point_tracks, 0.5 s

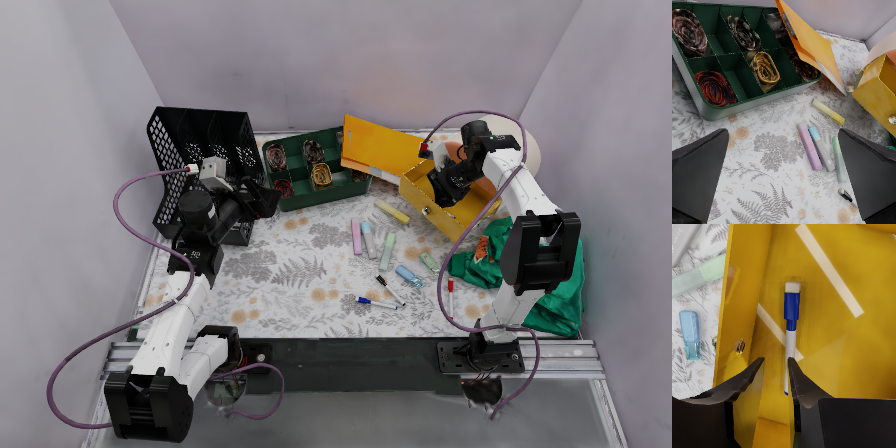R 271 -60 971, -42 27 87, 62 -61 49, 19. L -172 -71 861, 40 -68 62, 82 -4 -57, 90. Camera 955, -2 -52 -86
0: (473.3, 184.9, 0.867)
1: (435.8, 205.7, 0.962)
2: (443.0, 197.0, 0.981)
10: (232.6, 229.2, 0.787)
11: (279.2, 191.4, 0.829)
12: (245.9, 195.5, 0.892)

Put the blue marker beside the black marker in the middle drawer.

0: (470.2, 175.7, 0.794)
1: (431.5, 198.2, 0.893)
2: (438.9, 188.1, 0.909)
10: (232.6, 229.1, 0.787)
11: (279.2, 191.3, 0.829)
12: (245.9, 195.5, 0.892)
